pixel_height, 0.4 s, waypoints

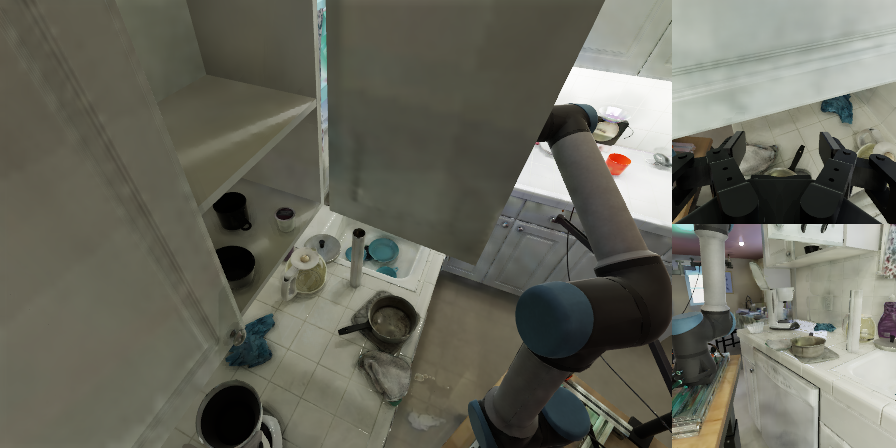R 210 590 600, -56 64 -52, -68 0 73, 66. Camera 1096, 0 72 69, 100 0 0

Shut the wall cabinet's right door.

R414229505500508500499
